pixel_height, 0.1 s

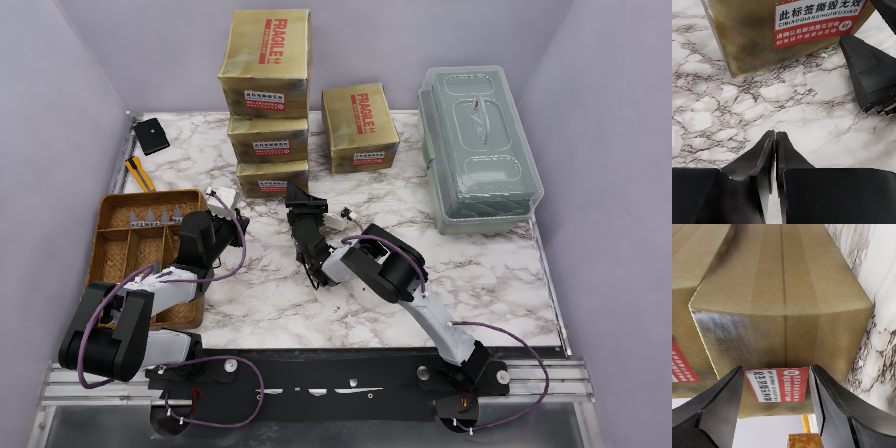R -100 910 562, -2 2 100, 2 100 -2, 52. L -223 910 480, 34 35 87, 94 -10 -33, 0. Camera 982, 1 89 46, 100 -1 0

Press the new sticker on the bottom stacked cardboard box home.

R295191072500500500494 L251202091523500500500
